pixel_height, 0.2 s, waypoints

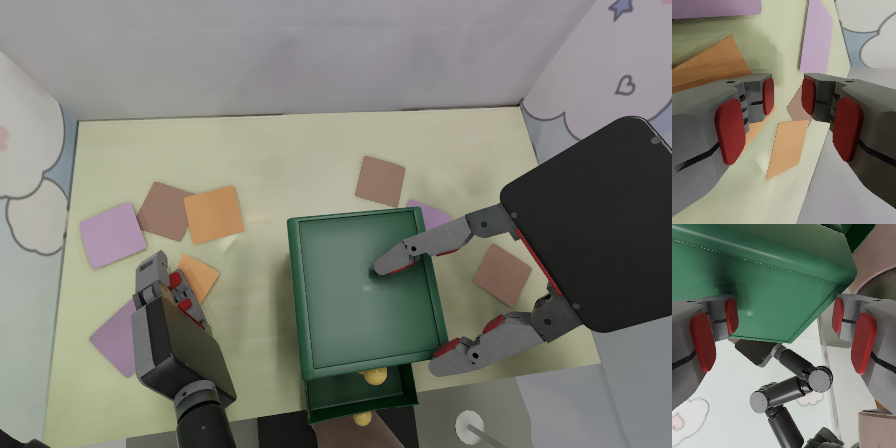R 138 383 5, -58 75 -33, 44 -5 -90, 106. L -234 601 80, -45 63 64, -36 -78 51, 39. Camera 629, 11 95 28, 99 -12 0

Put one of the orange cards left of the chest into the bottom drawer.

R413312247500500500499 L177283026499513500499
